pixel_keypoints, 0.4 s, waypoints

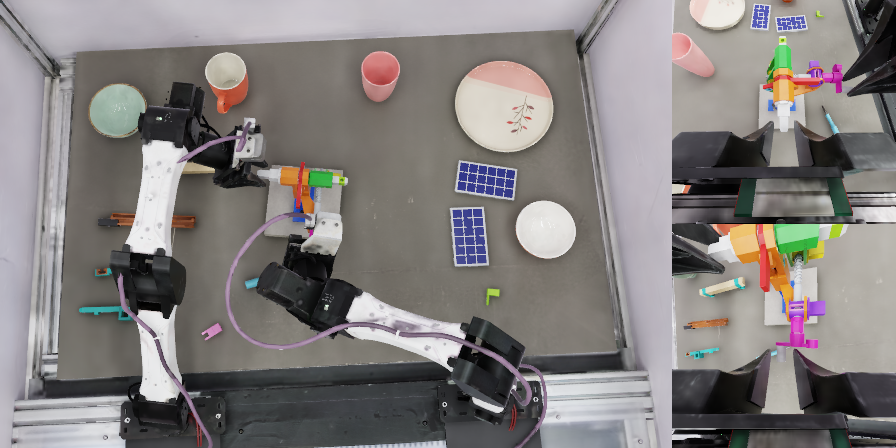R -63 56 1326, -10 -59 80, 97 14 22, 34. L -138 -94 1329, 85 22 48, -9 95 -29, 32. Camera 1441, 0 -26 -97

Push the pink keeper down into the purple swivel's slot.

R470611499450542498481548500 L362399499420447499425403500
